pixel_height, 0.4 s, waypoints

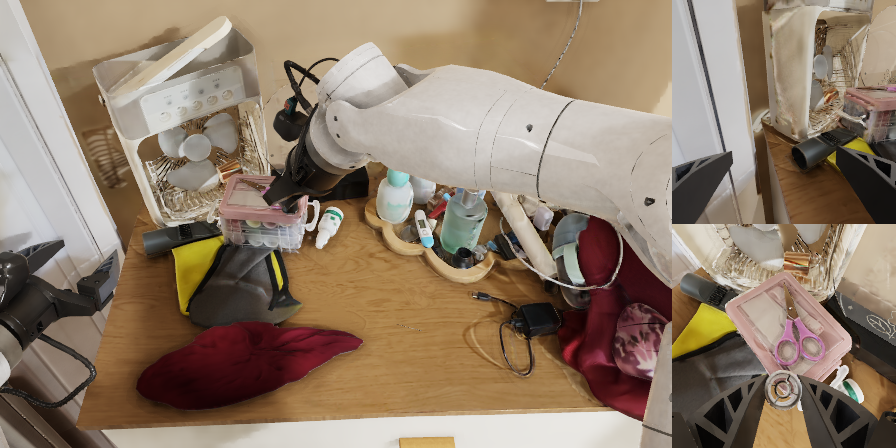R -58 538 503, -41 86 31, 68 6 73, 23. L -336 560 422, 22 28 94, 97 1 -23, 90. Camera 661, 1 76 65, 100 -1 0

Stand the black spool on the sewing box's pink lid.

R259186121496502499477
